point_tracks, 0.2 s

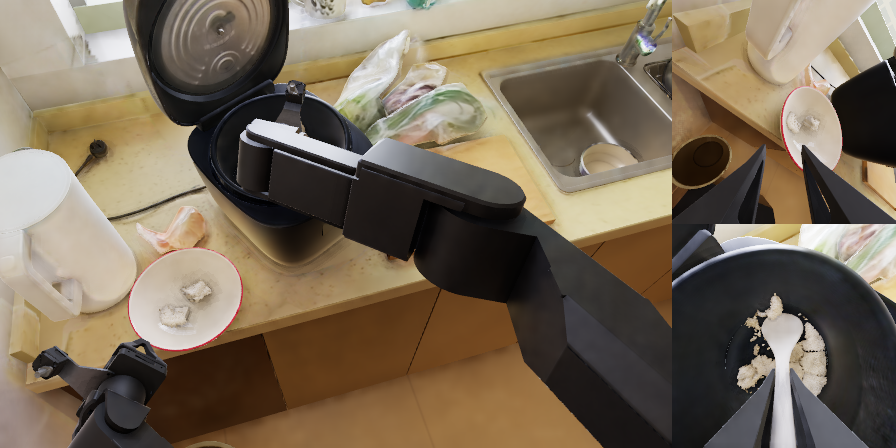R -76 -109 809, 4 -3 100, 98 22 -3, 16. L -285 188 682, -21 -28 94, 60 -80 -10, 40. Camera 773, 0 -56 -83
0: (279.5, 149.8, 0.689)
1: (280.4, 156.7, 0.809)
2: (301.1, 161.2, 0.808)
10: (116.0, 411.0, 0.570)
11: (146.4, 340.3, 0.679)
12: (122.9, 373.0, 0.685)

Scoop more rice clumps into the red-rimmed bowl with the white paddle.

0: (277.3, 148.9, 0.680)
1: (283.3, 153.1, 0.800)
2: (295.0, 155.7, 0.799)
10: (115.8, 411.0, 0.570)
11: (146.4, 340.2, 0.679)
12: (122.9, 373.0, 0.685)
